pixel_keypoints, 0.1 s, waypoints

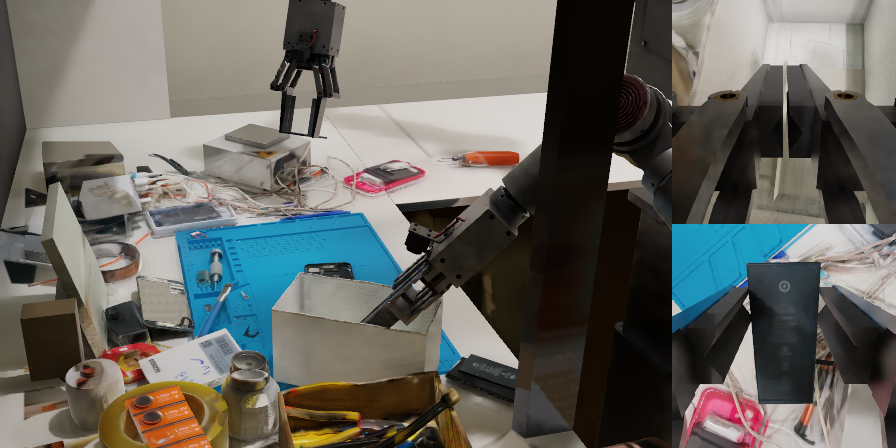R -58 -153 1361, -15 98 12, -91 -18 37, 38. L 34 117 926, -68 65 34, 19 -29 94, 2. Camera 561, 0 -91 -42

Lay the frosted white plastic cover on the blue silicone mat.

R475246500478361501450355499 L610555499534650506528670492
